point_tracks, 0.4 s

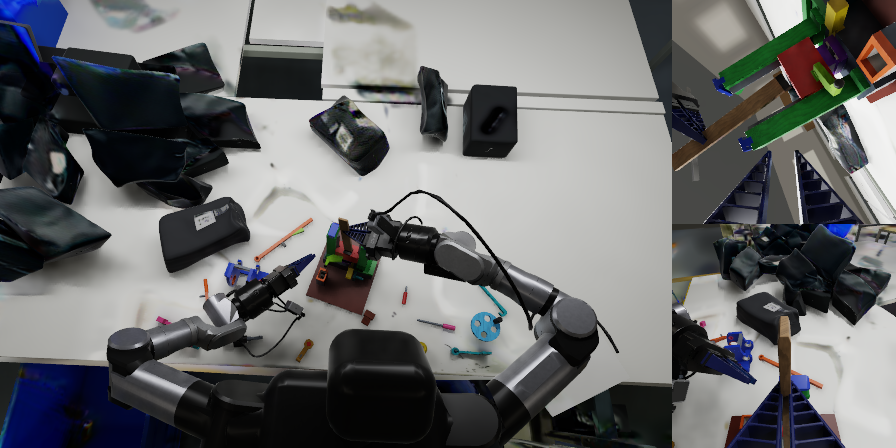R 27 16 1082, -88 -17 44, 35 -86 36, 8. L -70 93 1173, 80 -50 34, -37 4 93, 24. Camera 1298, 2 -38 -93
0: (389.9, 238.9, 1.029)
1: (344.6, 234.8, 1.077)
2: (348.3, 225.4, 1.087)
10: (275.1, 280.7, 1.132)
11: (308.8, 257.0, 1.193)
12: (313.8, 257.5, 1.153)

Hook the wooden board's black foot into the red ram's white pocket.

0: (388.0, 238.8, 1.032)
1: (343.7, 234.3, 1.083)
2: (346.2, 227.5, 1.090)
10: (275.1, 280.7, 1.133)
11: (308.8, 257.0, 1.194)
12: (313.8, 257.5, 1.152)
